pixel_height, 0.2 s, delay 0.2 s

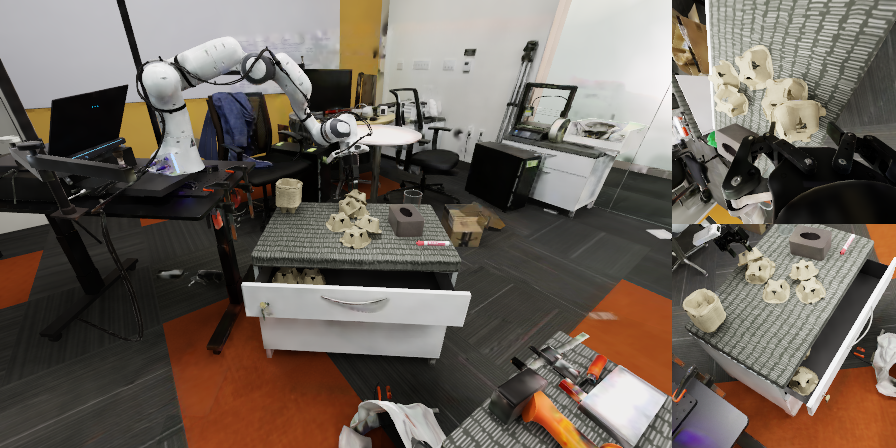R 78 512 1284, 8 88 -46, -21 47 86, 88. Camera 598, 0 47 88, 100 0 0

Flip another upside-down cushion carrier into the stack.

R355194074498500495500
